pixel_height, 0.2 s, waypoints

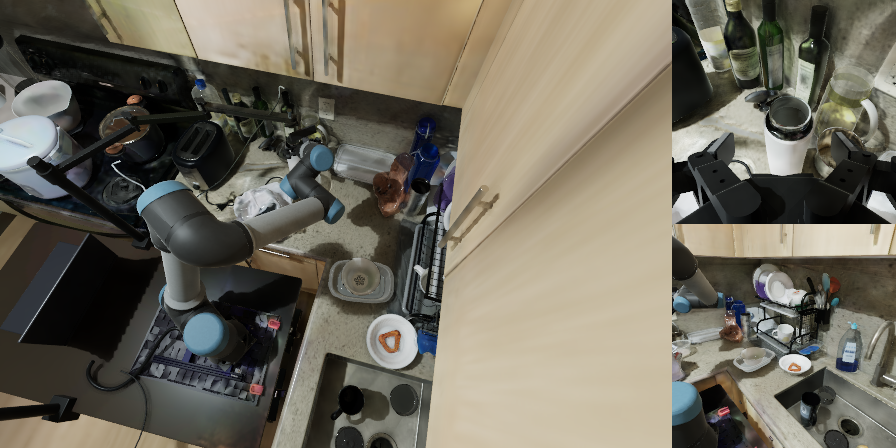R -141 933 811, -37 60 71, 88 0 47, 84. Camera 1198, 1 89 45, 100 -1 0

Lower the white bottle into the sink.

R295143256500500500501
